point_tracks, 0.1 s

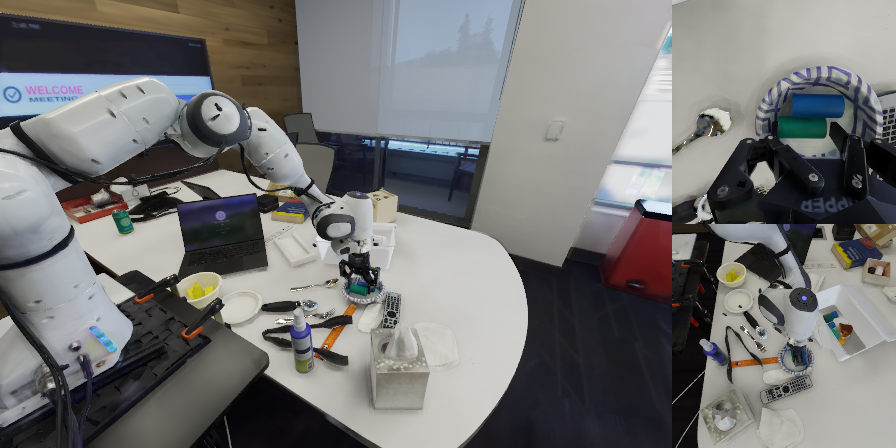R 82 224 927, 6 90 44, 89 15 -43, 69. Camera 654, -2 -89 -46
0: (359.0, 259.5, 0.875)
1: (348.0, 285.3, 0.946)
2: (371.9, 291.9, 0.908)

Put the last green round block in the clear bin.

0: (358.9, 259.0, 0.875)
1: (347.8, 284.9, 0.947)
2: (371.9, 291.5, 0.908)
